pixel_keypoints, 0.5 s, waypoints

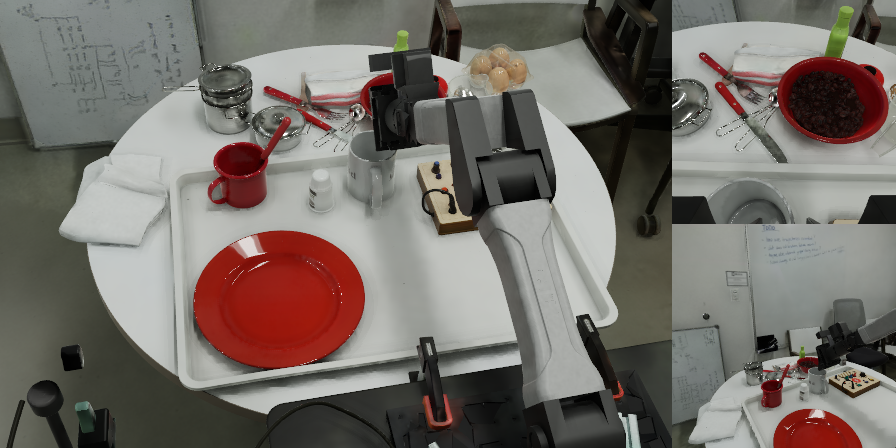R 93 -138 1280, -17 -17 97, 98 -15 14, 34. Camera 947, 0 -69 -73

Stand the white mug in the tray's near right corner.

R576392513542389512573384512
